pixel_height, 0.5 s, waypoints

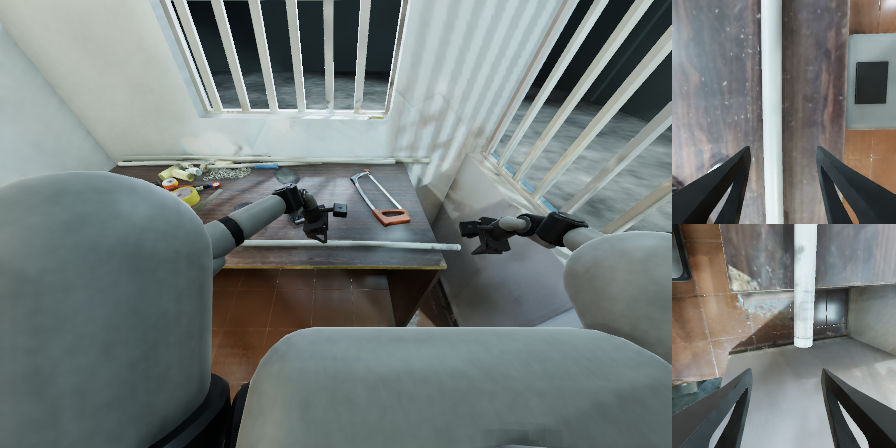R 452 546 437, -17 95 27, 6 -26 96, 56. L -39 547 481, 34 94 0, -2 1 -100, 53. Base. Camera 622, 0 72 70, 100 0 0

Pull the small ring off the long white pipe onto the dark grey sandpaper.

R464246029500499502491 L327243018499500500495 B500500500
